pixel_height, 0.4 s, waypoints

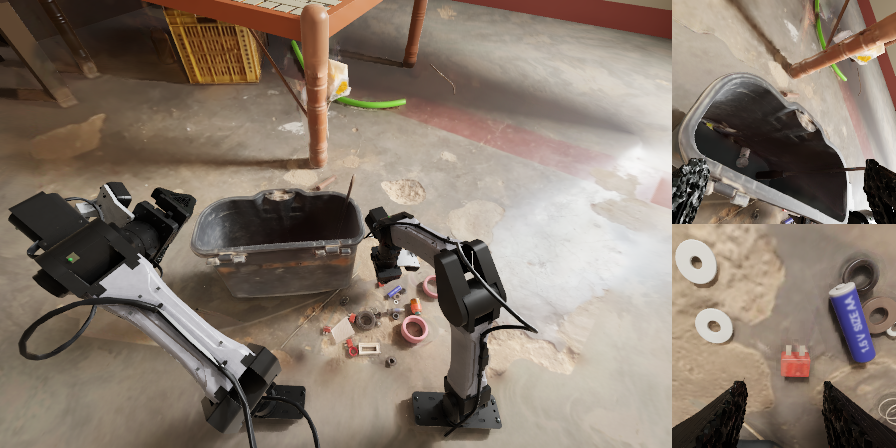R 146 805 439, 1 100 1, 16 1 -99, 47. L -292 423 349, 12 49 86, 64 -71 31, 94. Camera 850, 0 78 62, 100 -1 0

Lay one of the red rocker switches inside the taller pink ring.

R382277041498501501499 L178218427500500500500
